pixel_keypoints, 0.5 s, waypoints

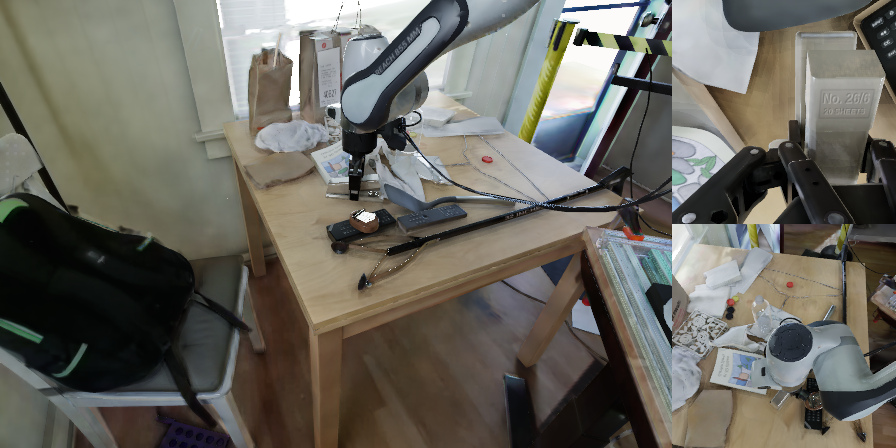R 47 -79 916, -3 78 62, -12 61 -78, 39. Camera 571, 2 -77 -63

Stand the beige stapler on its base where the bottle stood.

R516398523515458506514465540
